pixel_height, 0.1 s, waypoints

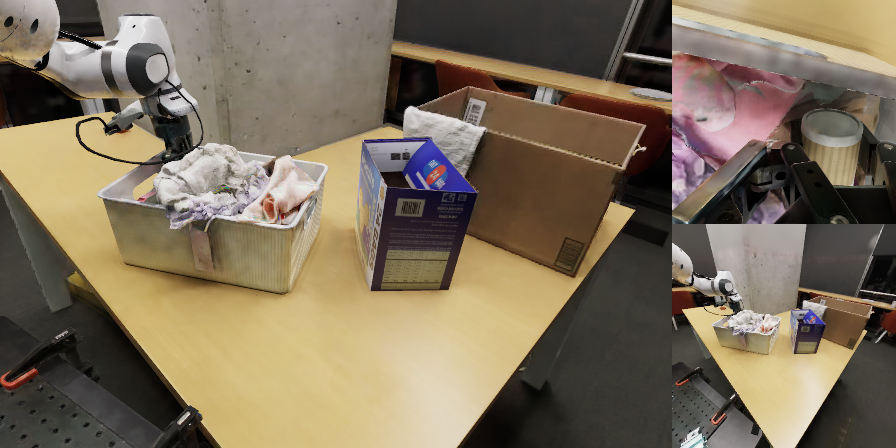R -319 434 878, 11 99 6, -4 -6 100, 41. Camera 543, 3 52 85, 100 -6 0

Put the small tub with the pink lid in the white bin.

R187179111499500500460
